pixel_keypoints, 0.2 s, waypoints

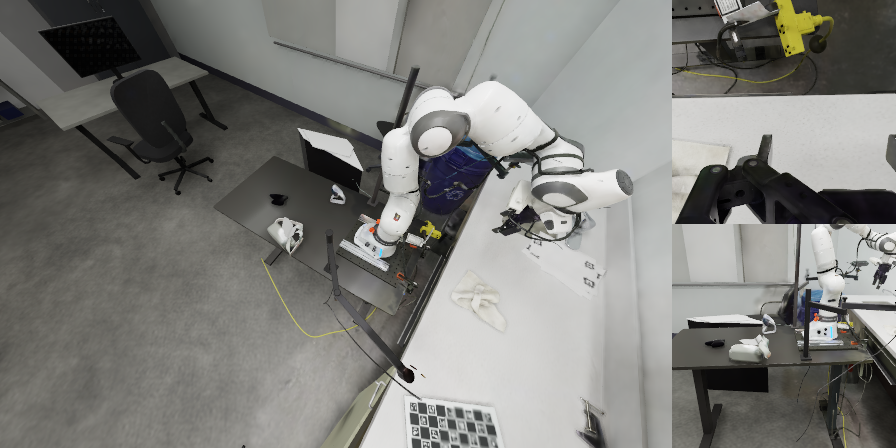R 660 -4 797, -11 28 95, 61 -74 29, 87. Camera 976, 1 -53 -85

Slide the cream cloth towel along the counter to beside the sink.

R691503500658534495665502501
